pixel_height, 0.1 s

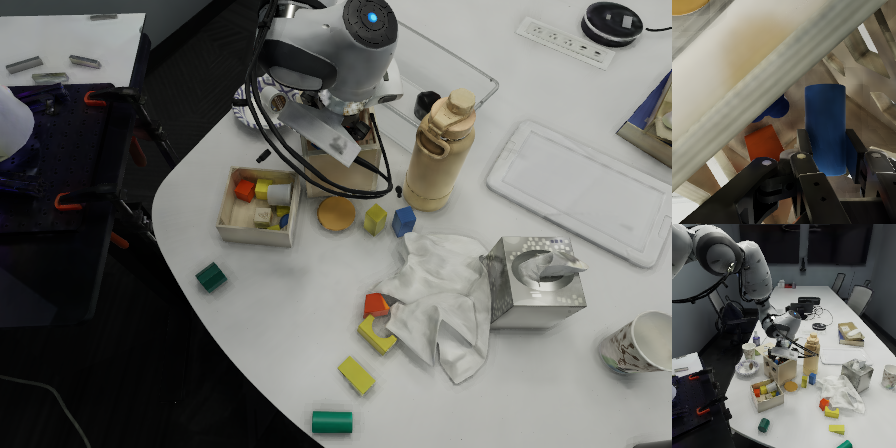R -14 659 542, -16 94 30, -82 -29 48, 28. Camera 745, 0 89 45, 100 0 0

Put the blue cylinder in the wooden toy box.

R330133078499500497513
